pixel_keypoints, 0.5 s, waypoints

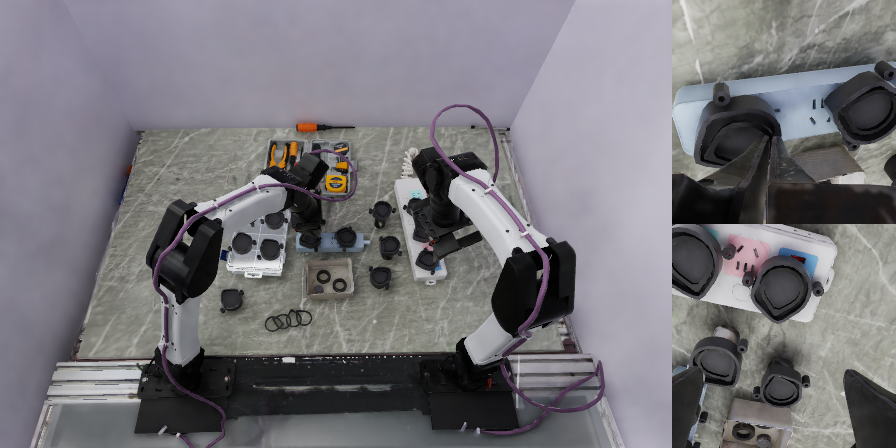R 214 37 934, 23 45 86, 33 80 -50, 88. L -48 19 1030, 22 25 94, 97 -12 -20, 3. Camera 953, 1 -52 -85

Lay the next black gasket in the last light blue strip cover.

R592488500582494502606556498 L466493501487509499473512502
